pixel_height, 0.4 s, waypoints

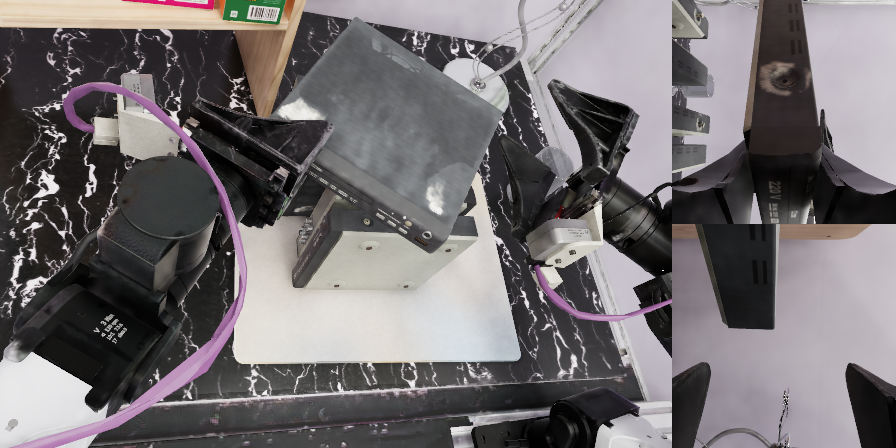R 330 371 358, -83 1 56, -1 -100 1, 87. L 92 382 292, 45 4 89, 2 -100 3, 33. Camera 697, 26 85 46, 96 -29 0

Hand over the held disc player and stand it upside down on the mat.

R511129325502485501499 L311136321502501499467
